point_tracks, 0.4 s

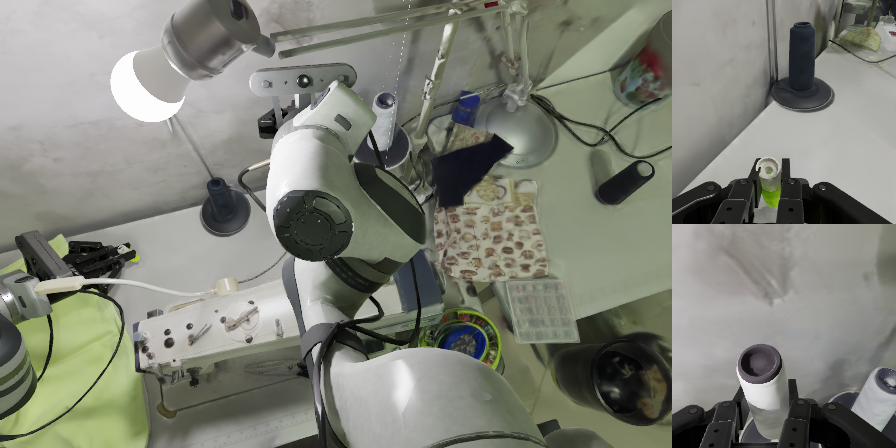R -46 -182 655, -6 -54 84, 100 -7 3, 34. L -436 59 871, 61 -35 72, 70 66 -27, 18. Camera 831, 0 -38 -93
0: (307.2, 135.5, 0.555)
1: (289.3, 108.5, 0.654)
2: (324.0, 106.3, 0.656)
10: (64.5, 277.4, 0.785)
11: (131.5, 258.4, 0.865)
12: (121.2, 246.0, 0.876)

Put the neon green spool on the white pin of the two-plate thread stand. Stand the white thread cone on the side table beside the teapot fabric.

0: (307.9, 136.0, 0.552)
1: (300.8, 108.4, 0.653)
2: (313.6, 107.6, 0.654)
10: (64.4, 277.3, 0.785)
11: (129.1, 255.5, 0.868)
12: (123.6, 248.9, 0.873)
